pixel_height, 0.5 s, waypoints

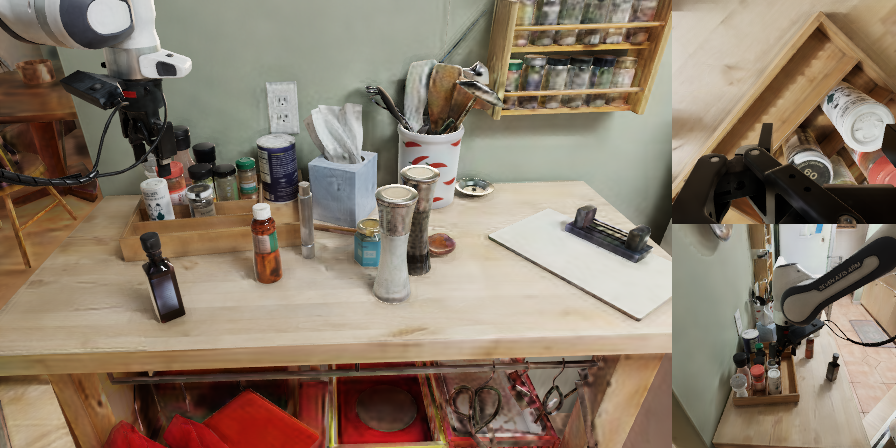R -348 324 777, -7 100 0, -74 -5 67, 80. Camera 494, -1 50 86, 100 3 0

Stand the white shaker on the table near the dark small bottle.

R150167159500488493501
